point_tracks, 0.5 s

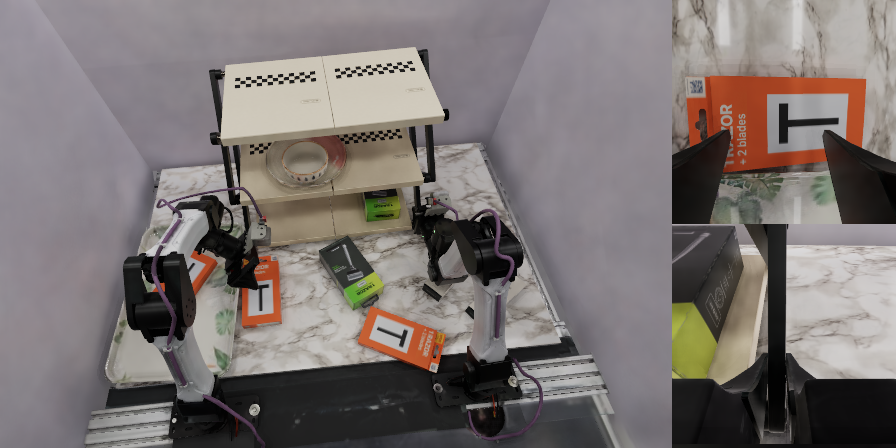R 246 -47 1129, -16 -79 59, 99 -14 9, 12. L -210 127 986, 70 46 54, 13 67 -73, 81. Camera 962, -2 -55 -83
0: (430.5, 241.1, 1.058)
1: (412.8, 209.3, 1.128)
2: (423.2, 207.8, 1.131)
10: (216.0, 253.1, 0.921)
11: (255.5, 287.5, 0.949)
12: (256.6, 258.1, 1.023)

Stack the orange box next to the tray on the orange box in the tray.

0: (431.3, 241.6, 1.056)
1: (409.3, 210.2, 1.125)
2: (428.7, 207.6, 1.130)
10: (219.3, 242.7, 0.963)
11: (257.8, 274.5, 0.998)
12: (258.6, 244.6, 1.065)
